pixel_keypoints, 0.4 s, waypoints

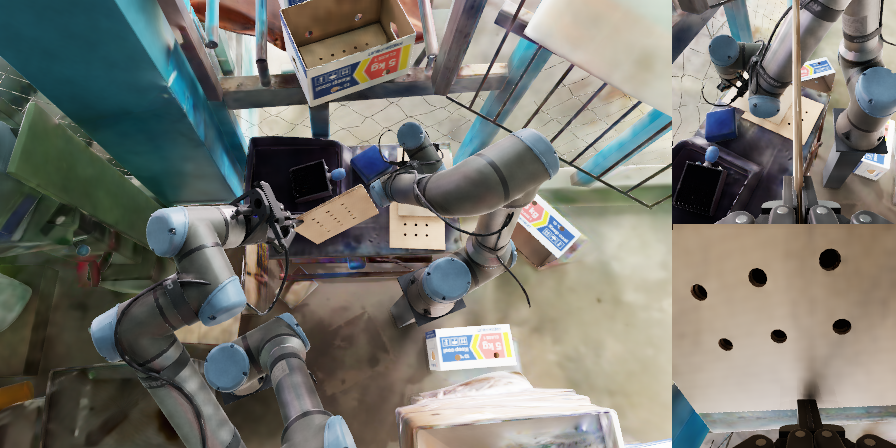R 291 -259 1560, 27 -3 96, -94 -21 25, 0. L -84 -6 955, 59 -6 80, 43 87 -25, 6. Camera 2031, 0 -30 -95

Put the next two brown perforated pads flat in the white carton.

R582379500589388499581386501 L410471460459444451452435450
